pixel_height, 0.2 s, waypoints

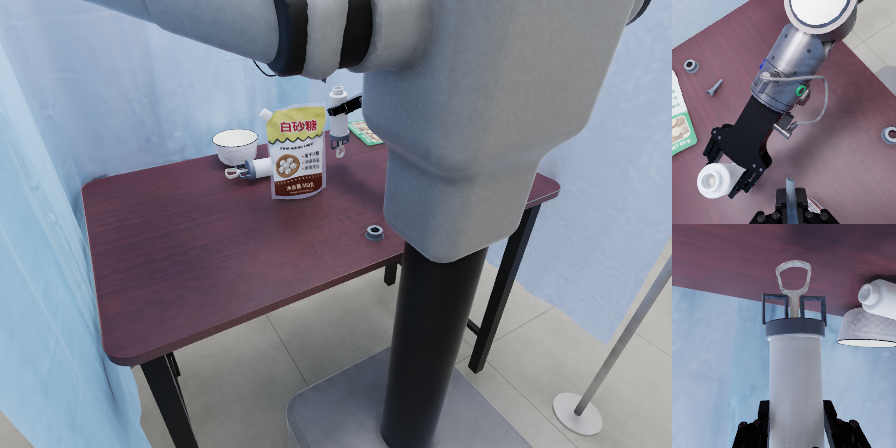R 12 322 951, -64 45 62, -66 10 -75, 43. L -12 202 841, 64 76 10, -1 13 -99, 7. Camera 483, 1 57 82, 100 -1 0

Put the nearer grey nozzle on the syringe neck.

R339108160500500500487 L327063283500499499493
